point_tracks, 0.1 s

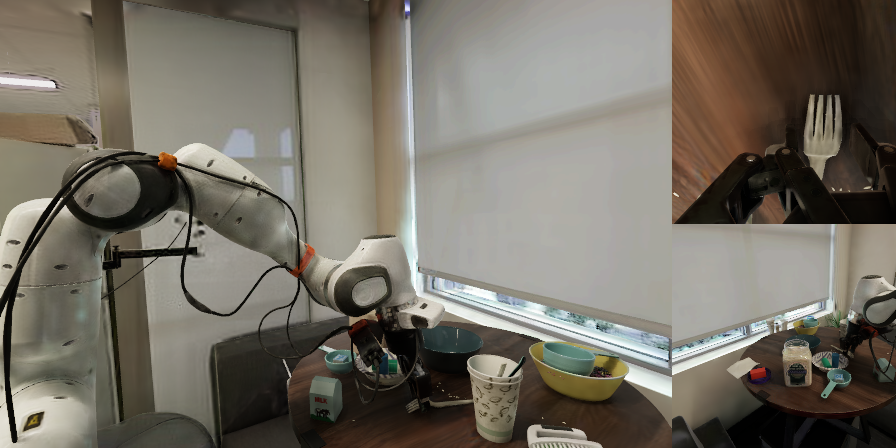R 171 357 666, 26 96 7, -13 -4 99, 44. Camera 416, -4 -100 -5
0: (406.0, 344.1, 0.658)
1: (426.6, 408.6, 0.635)
2: (414.4, 390.8, 0.698)

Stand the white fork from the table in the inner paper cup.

0: (408.7, 349.9, 0.659)
1: (429.1, 414.5, 0.637)
2: (416.9, 396.3, 0.699)
